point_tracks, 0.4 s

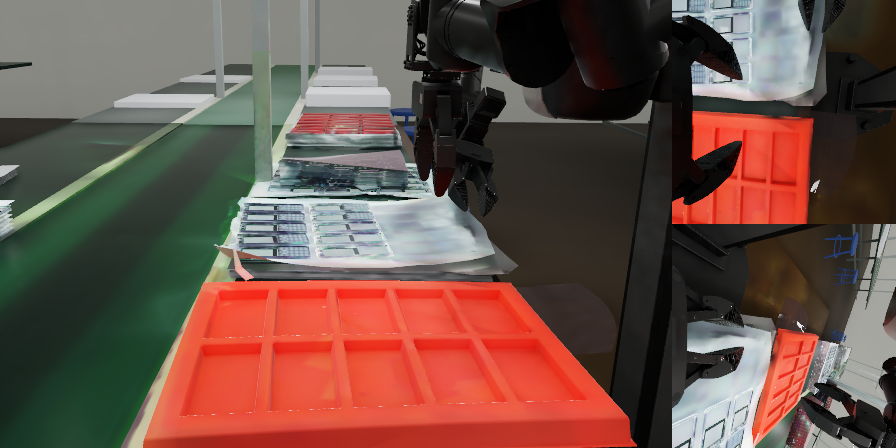R 250 -27 1197, -7 69 -72, -95 -27 -17, 30. L 141 -46 988, -1 95 30, 9 30 -95, 92. Camera 397, 1 -96 -29
0: (469.4, 166.8, 1.283)
1: (487.1, 212.6, 1.201)
2: (461.7, 205.0, 1.193)
10: (435.1, 111.8, 0.952)
11: (440.0, 202.8, 0.934)
12: (422.6, 183.8, 1.041)

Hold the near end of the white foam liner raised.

0: (469.1, 178.3, 1.289)
1: (486.6, 224.6, 1.207)
2: (461.3, 217.1, 1.199)
10: (449.6, 115.3, 0.941)
11: (453.6, 204.7, 0.943)
12: (440.0, 188.0, 1.020)
